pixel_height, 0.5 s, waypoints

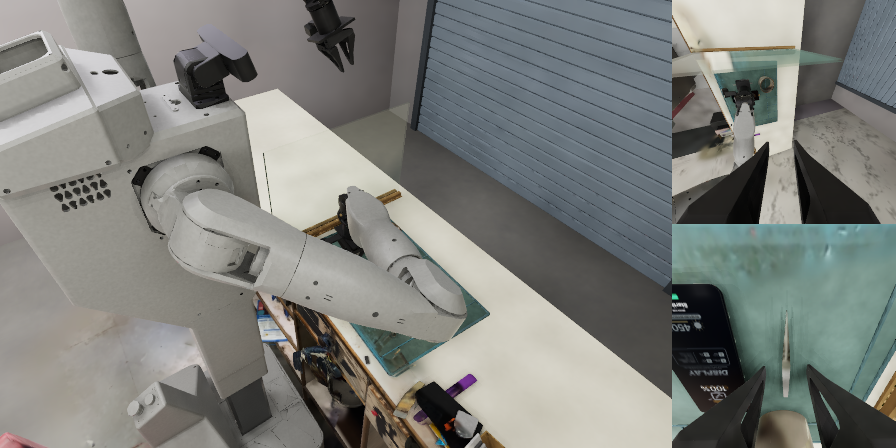R 48 950 877, 0 100 0, -52 0 85, 49. L 23 413 1009, 41 91 -1, 78 -34 52, 29. Camera 1214, 0 68 73, 100 0 0

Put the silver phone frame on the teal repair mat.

R352248298501499500501 L346064801501499500501
